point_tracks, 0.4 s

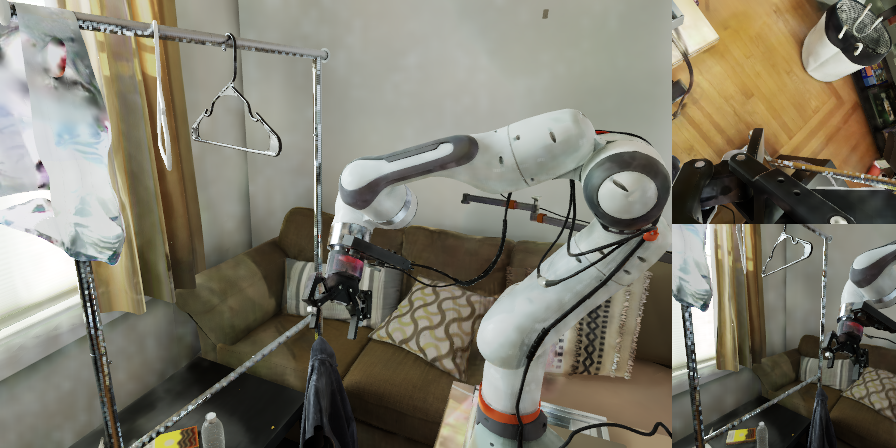R -6 213 845, -18 92 -35, -82 -34 -47, 89. Camera 1078, 0 -96 -28
0: (343.4, 274.9, 0.887)
1: (355.1, 340.6, 0.871)
2: (308.9, 328.2, 0.820)

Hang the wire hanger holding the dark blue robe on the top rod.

0: (327.1, 285.7, 1.012)
1: (312.8, 341.1, 0.947)
2: (275.0, 308.3, 0.959)
